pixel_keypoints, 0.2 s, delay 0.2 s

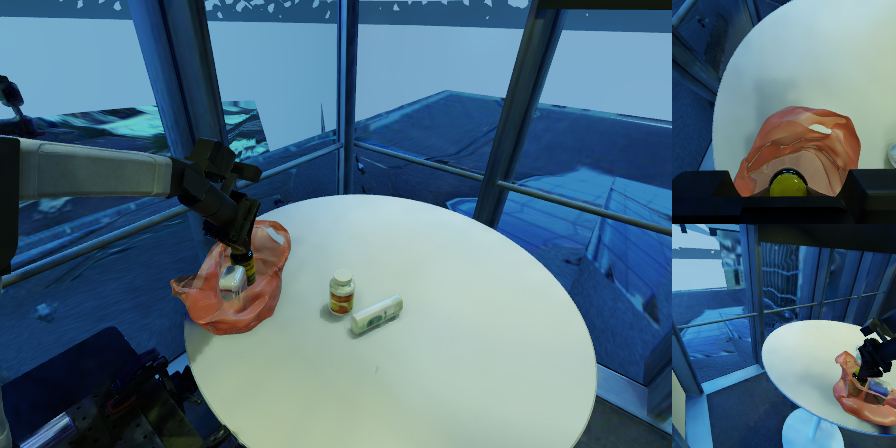R -210 49 712, 22 34 91, 92 24 -31, 35. Camera 553, 4 -84 -54

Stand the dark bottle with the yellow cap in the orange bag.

R372517513401541503408544518
